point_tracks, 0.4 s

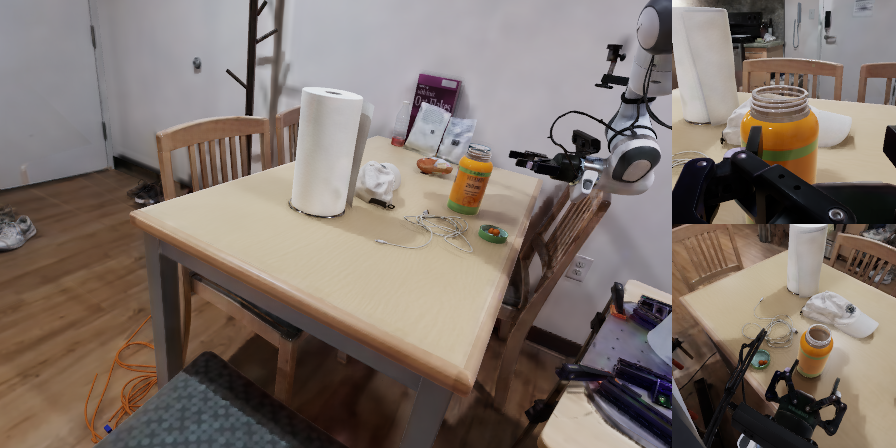R 494 -186 1092, -97 -22 13, 20 -40 90, 88. Camera 408, 14 -89 -43
0: (556.9, 166.0, 1.077)
1: (516.4, 162.5, 1.043)
2: (508.6, 153.1, 1.140)

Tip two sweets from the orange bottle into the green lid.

0: (556.1, 165.8, 1.076)
1: (515.7, 162.3, 1.043)
2: (507.8, 153.0, 1.139)
